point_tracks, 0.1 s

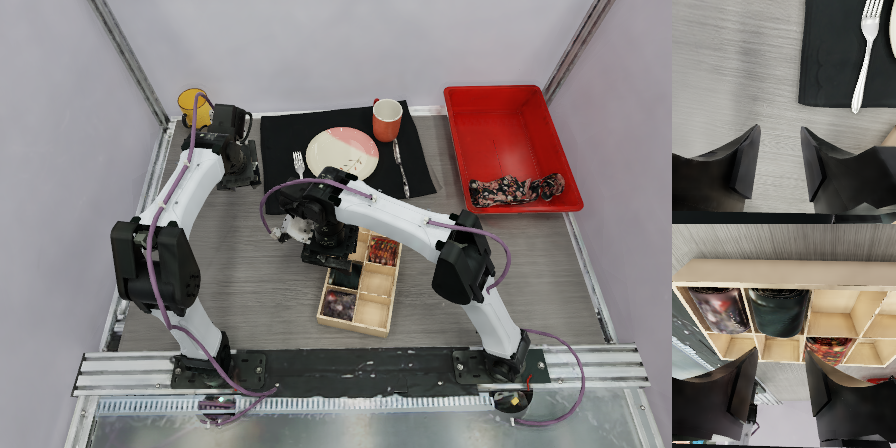R 22 79 863, 0 53 85, 21 -83 52, 48. L -222 -100 934, -8 -2 100, 98 -16 8, 40. Camera 911, -2 -48 -87
0: (346.9, 232.0, 0.761)
1: (342.8, 273.6, 0.846)
2: (348.8, 246.7, 0.880)
10: (233.8, 177.1, 0.815)
11: (255.3, 180.2, 0.937)
12: (230.3, 184.0, 0.932)

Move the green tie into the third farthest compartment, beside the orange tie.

0: (343.5, 237.3, 0.773)
1: (339.5, 278.9, 0.855)
2: (346.0, 252.5, 0.891)
10: (233.8, 177.1, 0.815)
11: (255.5, 180.2, 0.937)
12: (230.4, 184.0, 0.932)
